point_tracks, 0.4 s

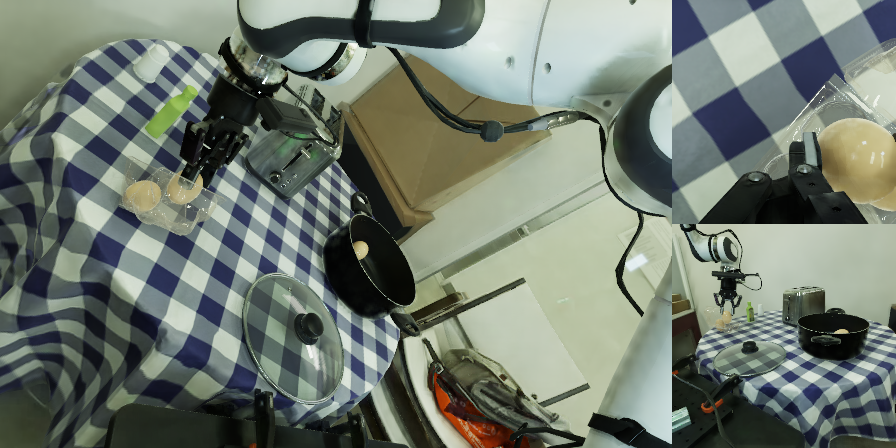R -215 -66 644, -51 81 28, -28 14 -95, 42. Camera 508, 73 -51 -45
0: (230.5, 111.1, 0.611)
1: (207.1, 179.8, 0.673)
2: (183.0, 181.7, 0.614)

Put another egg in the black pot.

0: (310.4, 136.4, 0.674)
1: (277.7, 193.7, 0.735)
2: (264.6, 196.5, 0.688)
